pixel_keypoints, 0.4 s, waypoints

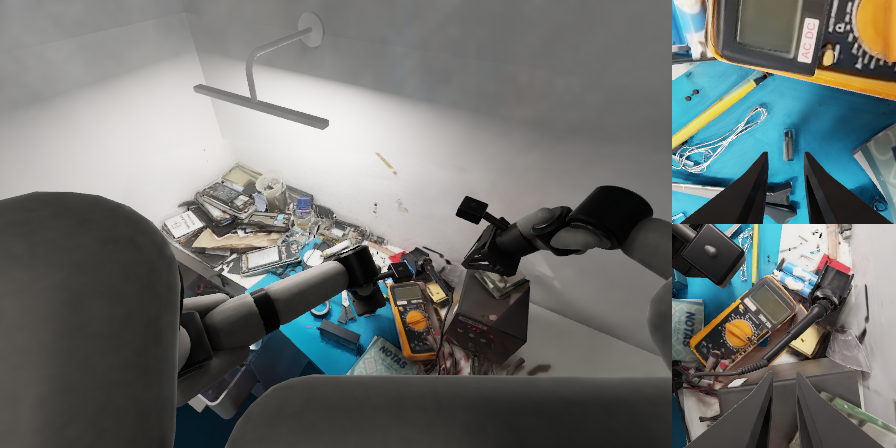R 267 75 598, -39 43 81, 57 -57 59, 16. L 80 194 707, 25 62 74, 30 68 -67, 25. Base. Camera 680, 0 -70 -71

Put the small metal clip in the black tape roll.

R686520500629565497635546503 L526599527538645524531621523 B500500500
